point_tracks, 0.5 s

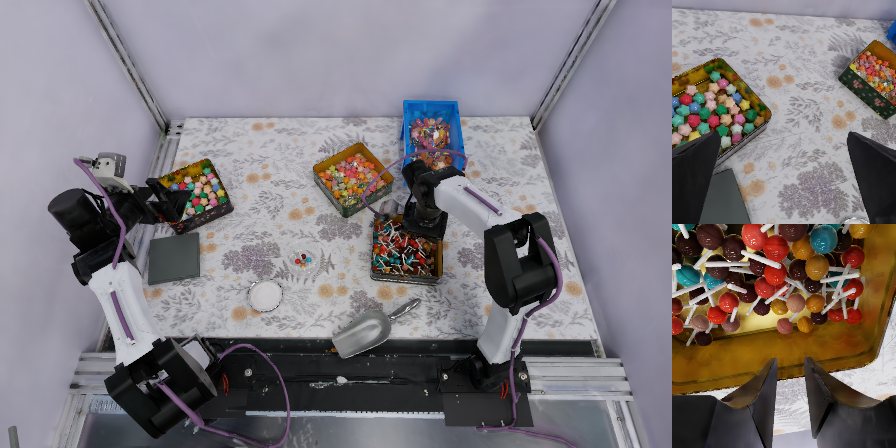R 244 31 1014, 3 42 91, 26 -88 40, 21. L -356 -70 843, 31 -70 64, 93 8 -36, 98. Camera 960, -2 -50 -87
0: (443.5, 215.6, 0.905)
1: (432.1, 244.0, 1.006)
2: (434.8, 229.3, 1.022)
10: (129.1, 231.9, 0.766)
11: (188.2, 192.0, 0.822)
12: (144.0, 189.3, 0.865)

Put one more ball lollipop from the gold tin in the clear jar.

0: (442.0, 216.9, 0.914)
1: (431.4, 246.0, 1.013)
2: (434.1, 231.6, 1.030)
10: (129.1, 231.9, 0.766)
11: (188.2, 192.0, 0.822)
12: (143.9, 189.2, 0.864)
